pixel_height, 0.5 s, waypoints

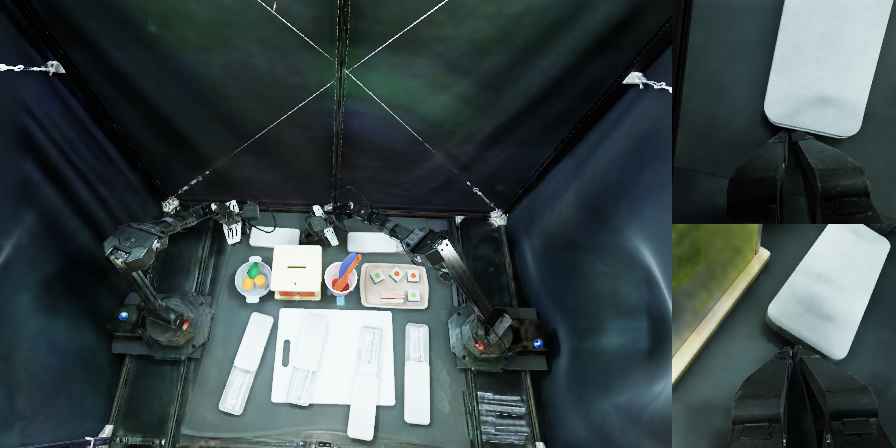R -91 1219 525, -78 57 -25, -46 -25 85, 0. L -284 1218 549, 39 92 8, 20 0 -98, 0. Camera 1234, 2 90 43, 100 -2 0

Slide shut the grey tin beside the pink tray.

R310235061500500501500 L245227062499501499500
